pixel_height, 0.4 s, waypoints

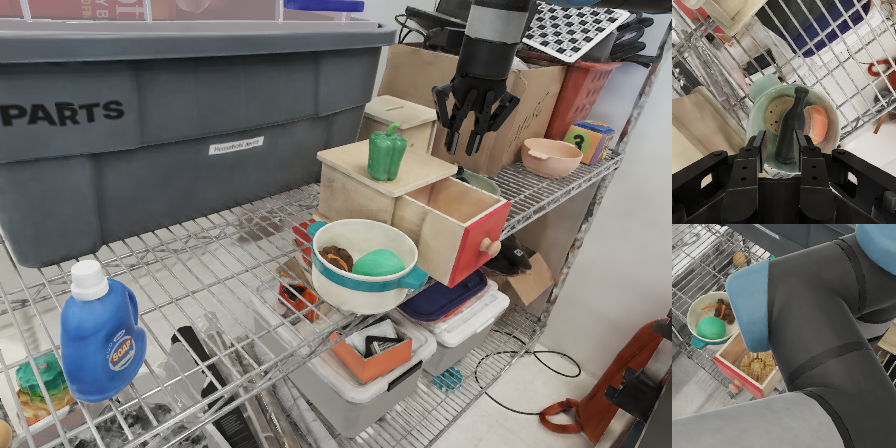R 223 225 661, -2 100 0, 100 2 9, 26. Camera 346, 5 51 86, 100 -9 0

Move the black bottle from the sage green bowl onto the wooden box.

R468151103500522498501
